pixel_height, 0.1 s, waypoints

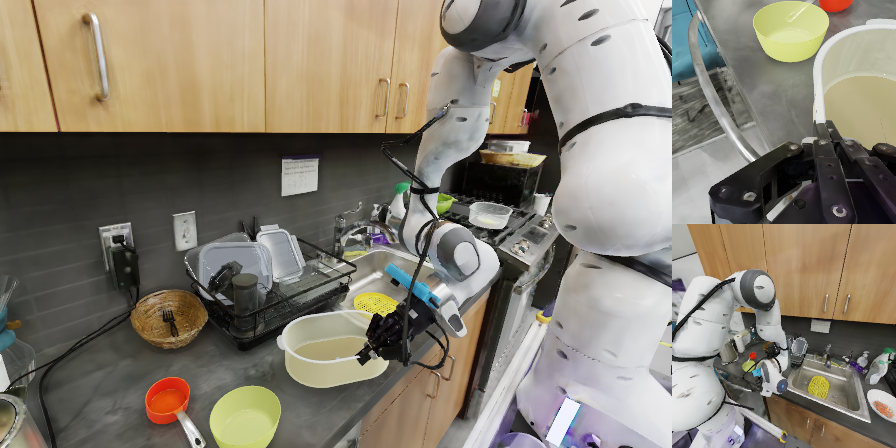R 80 459 537, -77 55 -32, -36 4 93, 4. Camera 547, 2 32 95, 100 -6 0

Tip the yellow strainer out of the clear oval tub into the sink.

R359363068504501500496
